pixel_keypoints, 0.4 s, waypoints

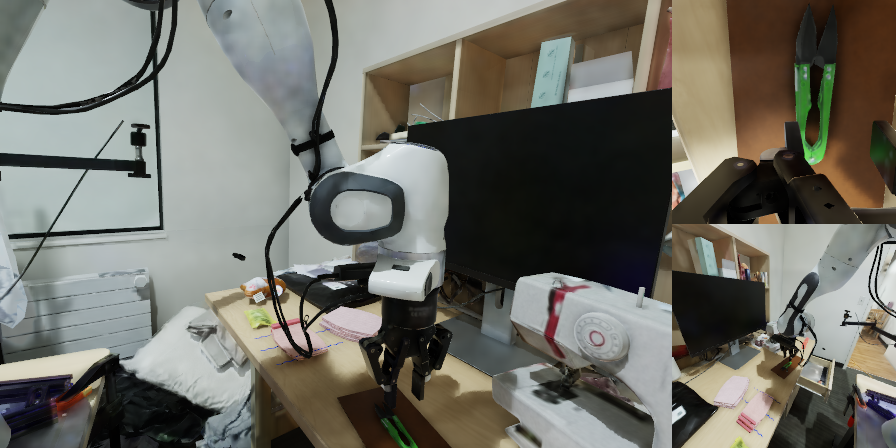R 98 242 466, -2 99 15, 93 -4 36, 41. Camera 374, 3 -99 -15

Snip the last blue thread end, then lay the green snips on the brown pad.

R558598459534729460570717458
